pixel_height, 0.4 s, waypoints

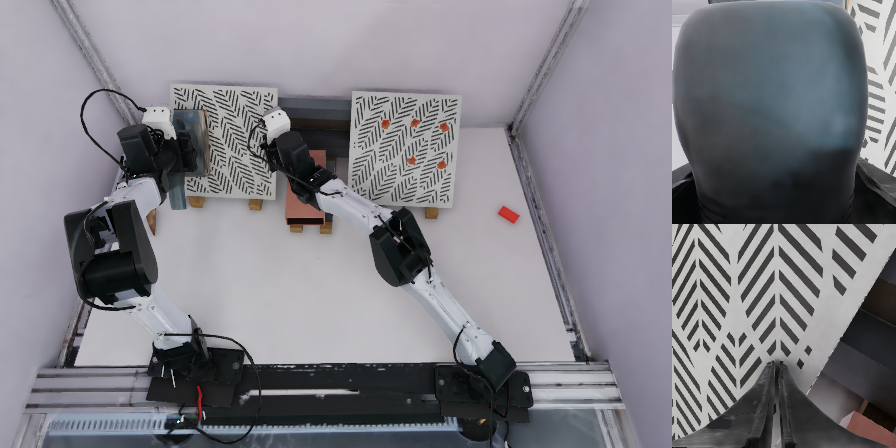R -174 803 721, -54 17 82, 83 -1 55, 0. L -386 773 676, 3 38 92, 100 -1 -3, 65. Camera 928, 0 86 52, 100 0 0

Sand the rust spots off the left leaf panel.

R269148116497500498500 L181146164504501501459
